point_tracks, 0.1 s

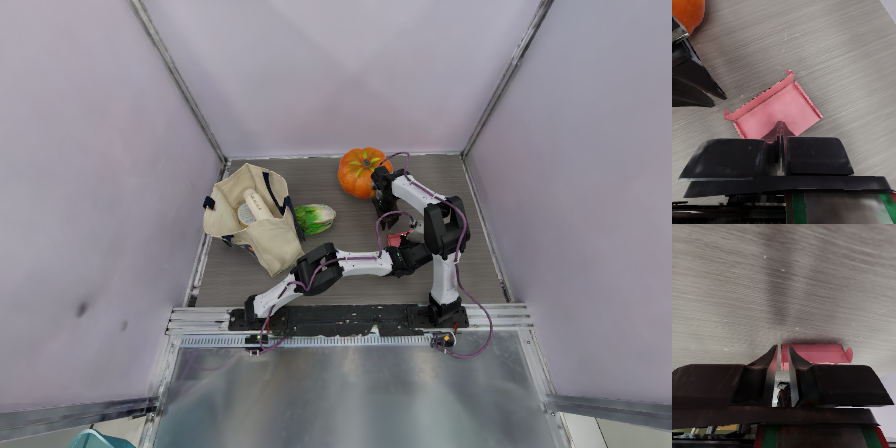R 195 7 1028, 2 46 89, 98 -20 8, 17. L 273 83 991, 33 -42 84, 93 32 -21, 0. Camera 951, -3 -50 -87
0: (391.1, 210.0, 0.922)
1: (381.4, 226.7, 1.027)
2: (390.6, 224.7, 1.030)
10: (404.9, 263.6, 0.890)
11: (411.2, 246.9, 0.988)
12: (406.0, 245.1, 0.993)

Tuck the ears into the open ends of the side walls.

0: (405.4, 207.6, 0.904)
1: (396.6, 226.0, 1.005)
2: (401.7, 224.9, 1.007)
10: (405.3, 264.1, 0.888)
11: (411.5, 247.8, 0.988)
12: (406.3, 245.9, 0.992)
